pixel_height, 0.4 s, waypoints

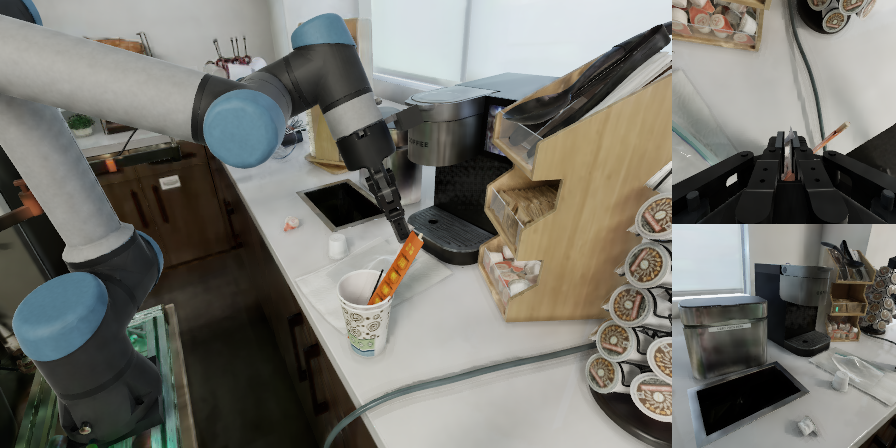R 71 291 479, 33 91 -26, -1 -28 -96, 5. Camera 497, -4 50 87, 100 9 0

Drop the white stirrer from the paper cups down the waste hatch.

R407212229500500500495
